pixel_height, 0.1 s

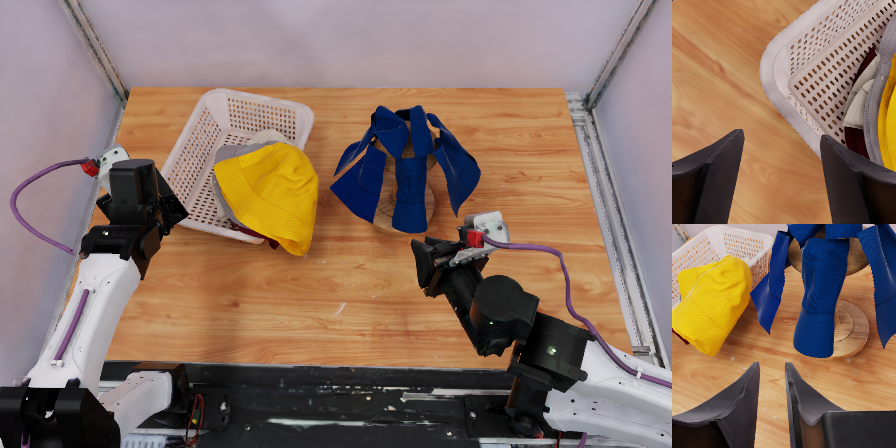R 118 701 365, -36 9 93, 92 17 34, 19. L -346 789 477, -34 62 71, 84 -14 53, 58. Camera 962, -2 87 50, 100 2 0

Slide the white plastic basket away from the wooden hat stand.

R424243261500500500501 L150208169498502507501
